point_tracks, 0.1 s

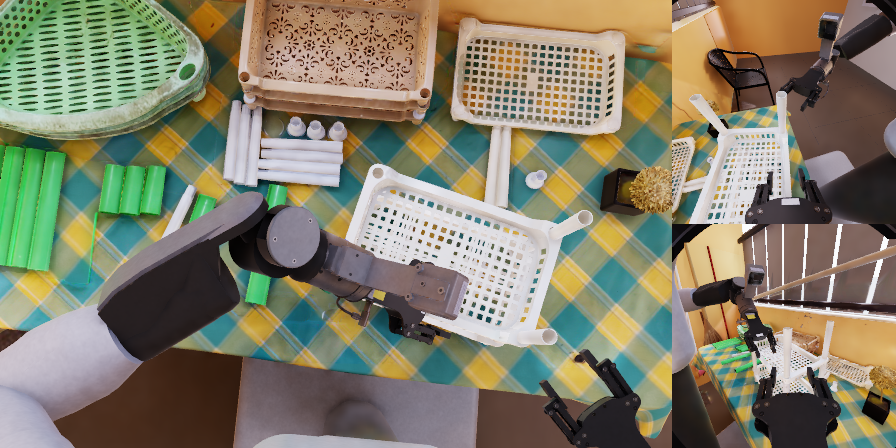R 267 173 814, -58 -80 14, 81 -58 9, 51. L 129 105 856, 73 35 59, -33 93 -15, 42. Camera 1079, 0 -16 -99
0: (638.9, 466.1, 0.797)
1: (546.5, 395.0, 0.811)
2: (595.2, 358.1, 0.817)
10: (374.5, 281.7, 0.784)
11: (436.3, 336.6, 0.851)
12: (452.1, 286.9, 0.860)

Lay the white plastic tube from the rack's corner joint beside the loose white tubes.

0: (636.9, 466.9, 0.798)
1: (544.7, 396.7, 0.810)
2: (592.4, 359.6, 0.817)
10: (379.2, 281.3, 0.785)
11: (439.8, 337.0, 0.852)
12: (456.3, 288.1, 0.861)
